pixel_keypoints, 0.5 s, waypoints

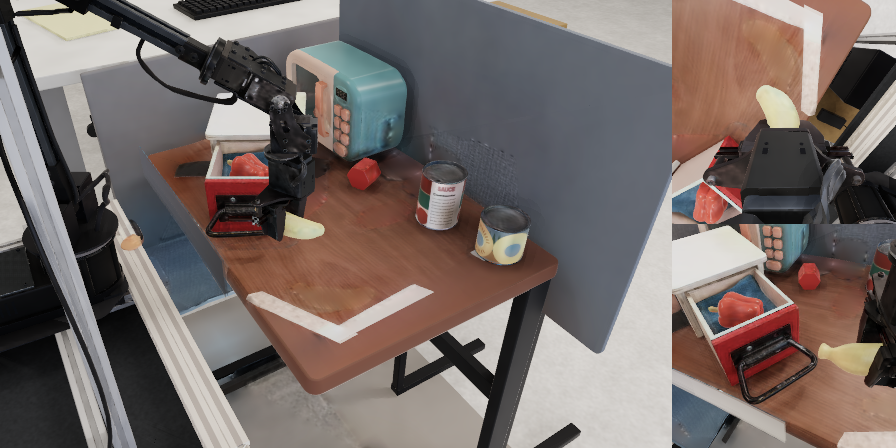R -62 -2 705, -2 81 59, -54 48 -69, 30. Camera 510, 1 -81 -59

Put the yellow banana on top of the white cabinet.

R411211676422335644413343676
